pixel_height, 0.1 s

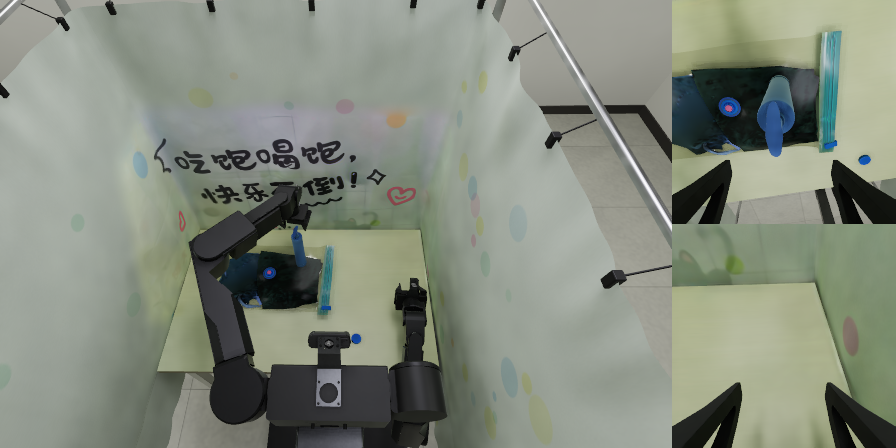R 235 1235 564, 6 45 89, 100 0 -7, 60. L -168 1080 729, 3 100 -5, 98 -4 -18, 73. Camera 1358, -2 83 56, 100 2 0

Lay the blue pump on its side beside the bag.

R408287123500500500501 L294225274497498501501
